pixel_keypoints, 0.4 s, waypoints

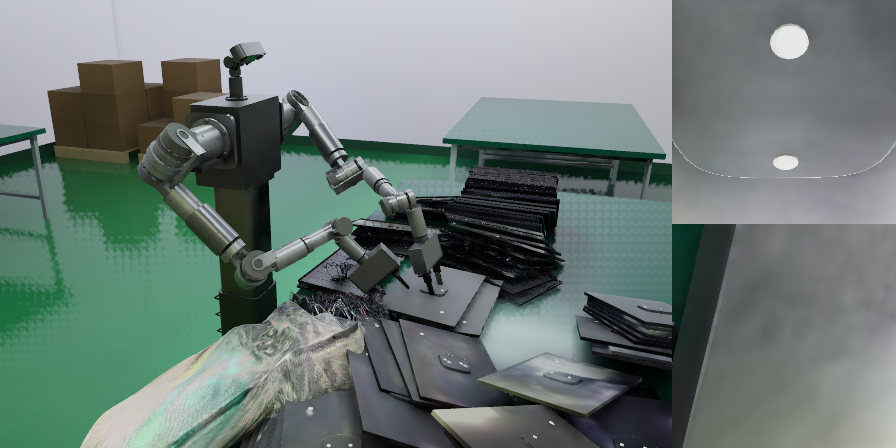R 199 217 1895, 71 67 24, 71 -64 -31, 60. L 320 199 1900, 30 93 20, 47 -32 82, 71. Camera 905, 0 -94 -34

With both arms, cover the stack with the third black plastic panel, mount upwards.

R532563501554605499568583501 L589537499602582496594596503
